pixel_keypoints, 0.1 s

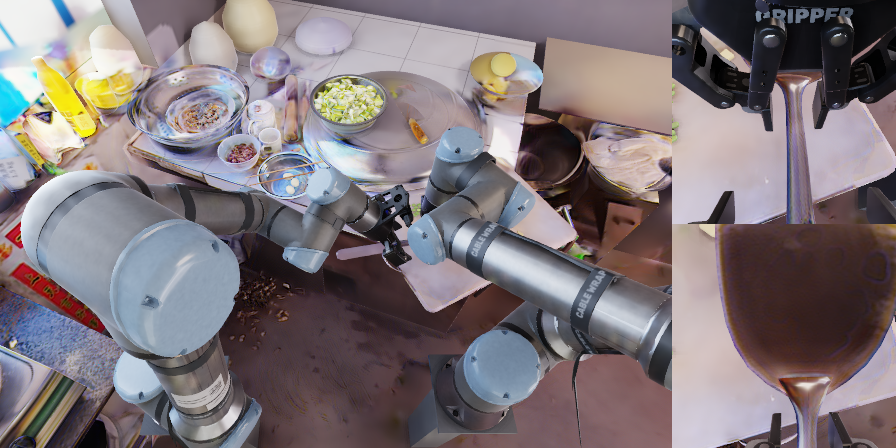R 224 35 955, 1 57 82, 17 81 -56, 35. L 162 48 951, 59 39 71, 15 81 -57, 88. Camera 940, -1 -57 -82

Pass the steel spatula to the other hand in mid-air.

R603477500591517490594527511 L543503506575560506564504505
